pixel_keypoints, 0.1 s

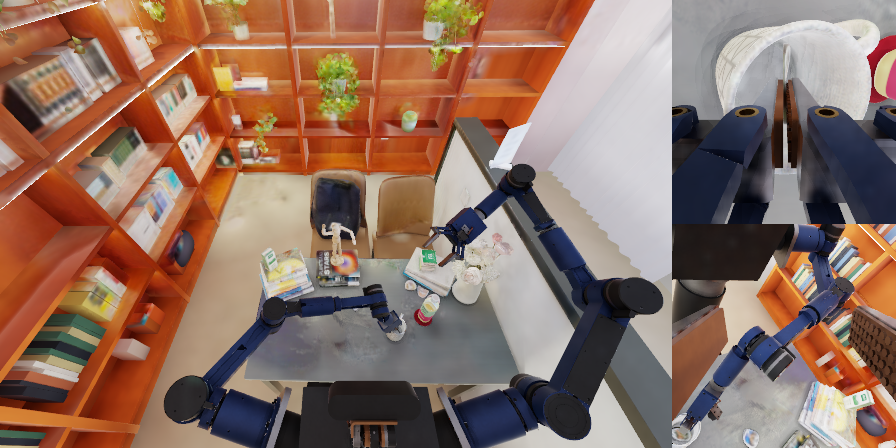R 296 97 792, -76 65 -8, -65 -76 -3, 68. L 265 460 1158, 35 47 81, 81 -58 -1, 2. Camera 1256, -2 -66 -75

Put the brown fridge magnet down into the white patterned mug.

R624509500606565500586529500 L554647502560653502558655502
